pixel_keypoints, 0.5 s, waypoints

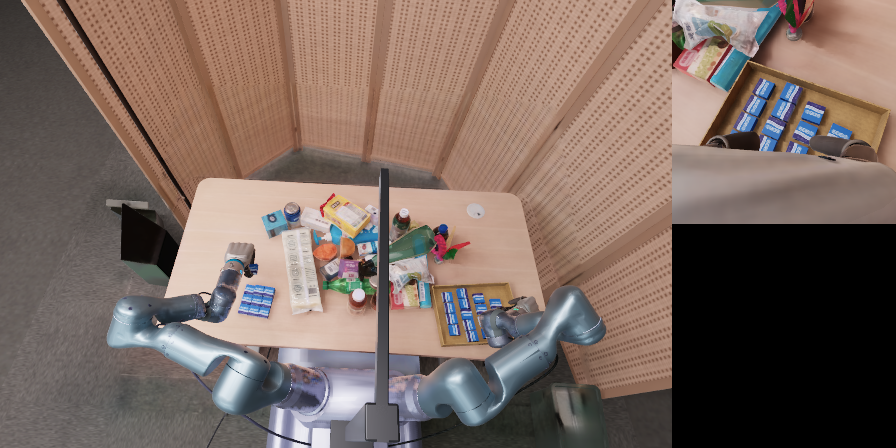R 532 258 1158, -40 -6 91, 87 -33 36, 42, tips -27 92 114, -46 130 134, -46 75 91, -54 66 71, -70 68 55. L -279 147 1212, 22 60 77, -5 -78 62, 32, tips -4 93 118, 12 124 139, 18 75 88, 38 80 89, 57 85 83. Camera 1308, 1 -51 -86

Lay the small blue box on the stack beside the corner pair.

R693648561664646570685644553t500500500i500499500 L400565569411581564407593578t500500500i500500500
